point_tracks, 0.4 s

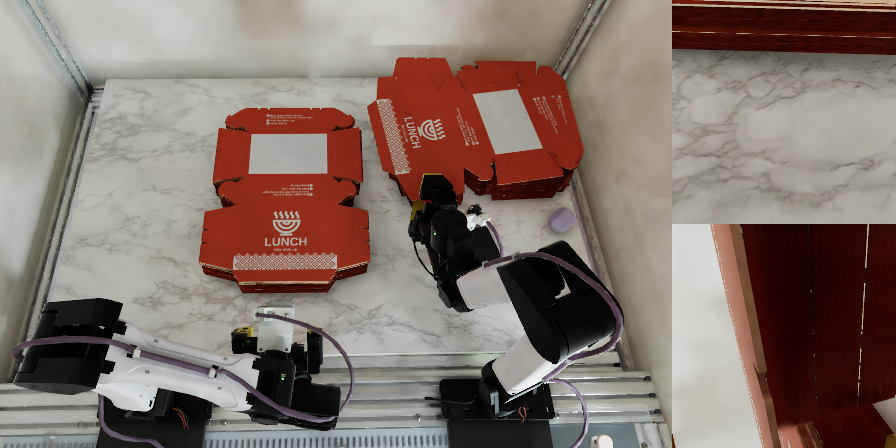R 175 -64 1000, -12 -74 67, -11 68 73, 67. L -97 188 872, -1 -35 94, 100 0 1, 93. Camera 967, 2 -46 -89
0: (438.7, 237.0, 0.920)
1: (428.8, 175.4, 0.968)
2: (418.5, 207.0, 1.032)
10: (273.1, 376.2, 0.760)
11: (312.9, 332.2, 0.873)
12: (247.8, 332.4, 0.871)

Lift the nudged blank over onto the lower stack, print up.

0: (434.3, 242.3, 0.932)
1: (421.5, 180.5, 0.970)
2: (412.3, 203.4, 1.028)
10: (273.1, 376.2, 0.760)
11: (312.8, 332.1, 0.873)
12: (247.8, 332.3, 0.871)
